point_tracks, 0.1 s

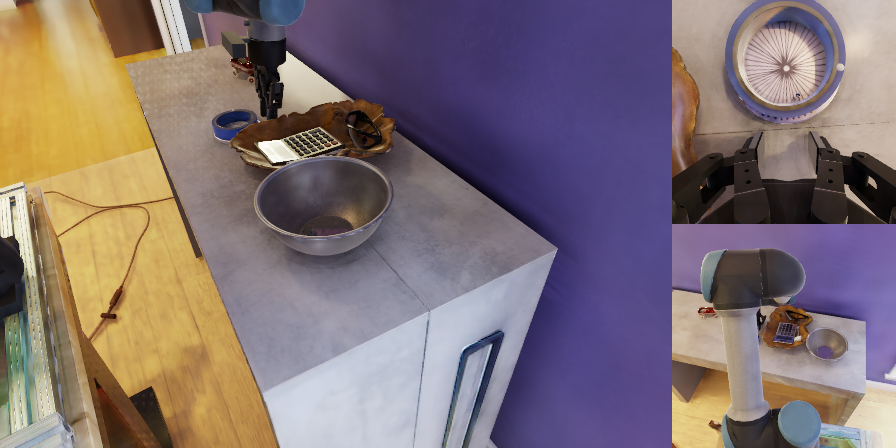R -144 -238 938, -6 80 60, -41 -57 72, 40. Camera 440, -6 -77 -64
0: (267.1, 54.9, 0.867)
1: (273.0, 118.2, 0.917)
2: (264.6, 107.4, 0.960)

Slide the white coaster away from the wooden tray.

0: (257.3, 62.1, 0.868)
1: (263.0, 125.0, 0.918)
2: (255.5, 113.8, 0.961)
